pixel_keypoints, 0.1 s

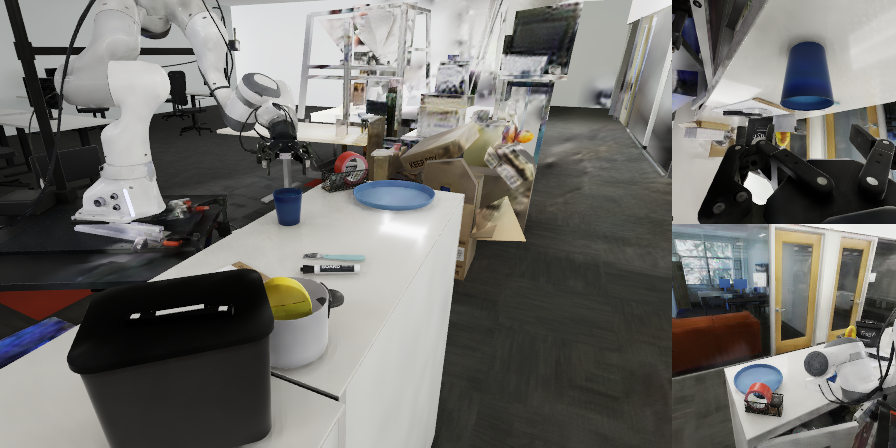R -127 -129 1056, 13 82 -56, 98 -4 18, 84. Camera 409, 0 -92 -38

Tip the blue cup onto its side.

R448378510432428515469426510
